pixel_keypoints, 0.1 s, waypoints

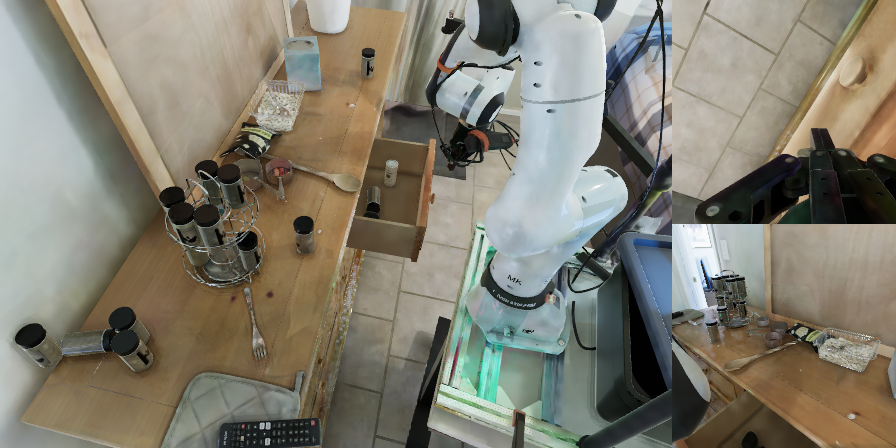R 354 -178 1294, -14 63 77, -95 15 -29, 0. Camera 1074, 0 -64 -77

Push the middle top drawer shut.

R621382531611424530605425530
